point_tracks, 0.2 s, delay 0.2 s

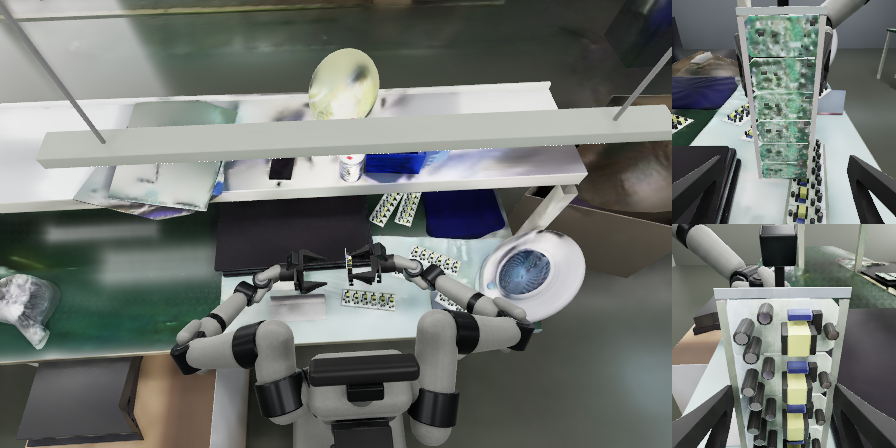R 46 131 1224, -99 8 6, -4 -86 51, 62. L -40 148 1243, 100 -2 5, 5 87 -50, 80. Camera 1323, 0 -50 -87
0: (389.8, 263.5, 1.217)
1: (351.6, 278.6, 1.203)
2: (350.2, 254.5, 1.245)
10: (284.8, 272.5, 1.236)
11: (323.8, 286.3, 1.218)
12: (322.7, 256.8, 1.268)

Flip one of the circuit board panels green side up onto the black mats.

0: (386.3, 262.3, 1.223)
1: (348.4, 276.5, 1.204)
2: (346.7, 253.4, 1.244)
10: (288.7, 272.3, 1.243)
11: (327.6, 285.3, 1.223)
12: (326.1, 256.1, 1.272)
